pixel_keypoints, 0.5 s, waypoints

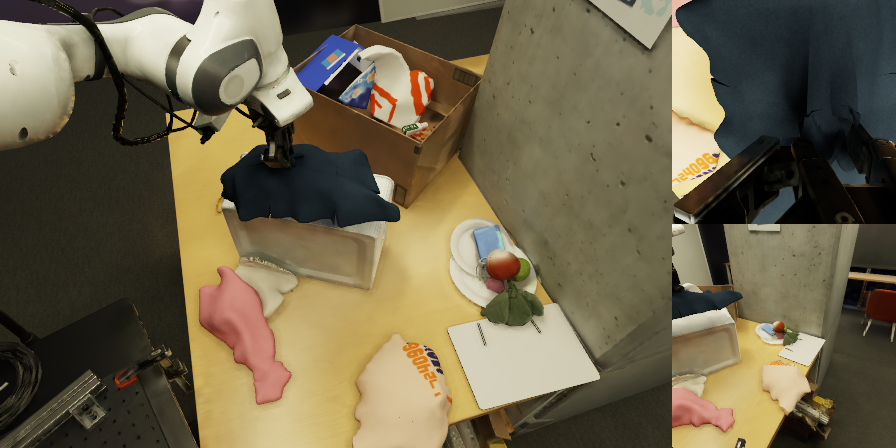R -92 -120 842, 9 51 85, 11 -86 50, 29. Camera 1044, 0 -61 -79

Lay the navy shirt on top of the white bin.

R443316589454388588457377569
